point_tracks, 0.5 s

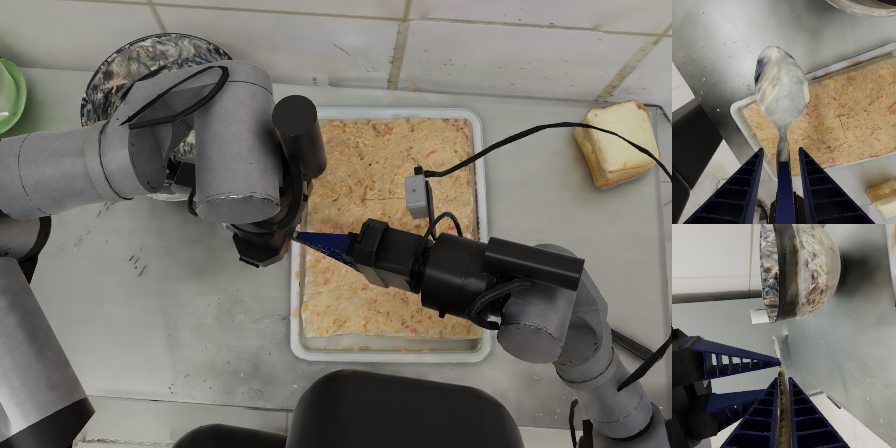R -36 17 805, -89 -29 36, 26 34 90, 12. L -58 11 799, 4 27 96, 37 -90 23, 36. Camera 1001, 0 -24 -97
0: (396.5, 268.6, 0.761)
1: (302.5, 233.4, 0.790)
2: (310.3, 241.8, 0.819)
10: (275.8, 204.2, 0.684)
11: (297.5, 212.6, 0.806)
12: (279.7, 254.4, 0.793)

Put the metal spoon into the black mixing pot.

0: (396.0, 267.9, 0.755)
1: (303.0, 234.3, 0.790)
2: (308.0, 239.5, 0.808)
10: (276.0, 204.2, 0.684)
11: (296.8, 214.2, 0.805)
12: (280.4, 252.9, 0.793)
